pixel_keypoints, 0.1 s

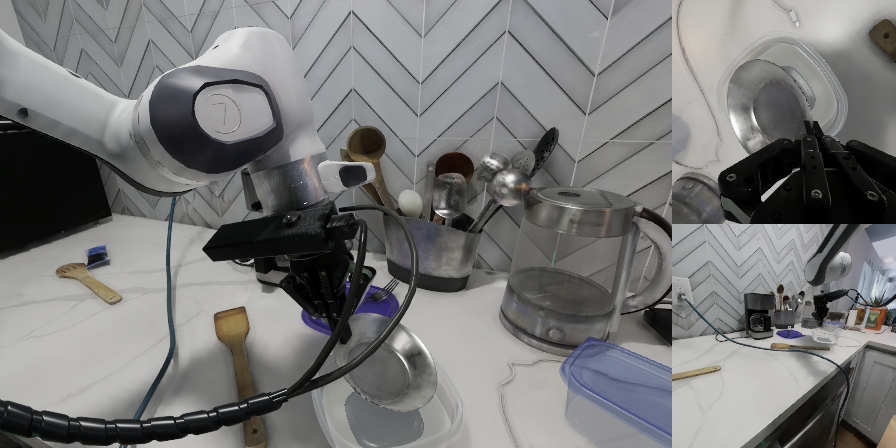R 7 135 413, 27 94 22, -85 12 52, 3. Camera 382, -3 -93 -36

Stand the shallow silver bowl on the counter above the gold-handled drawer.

R477514487514650480501649476
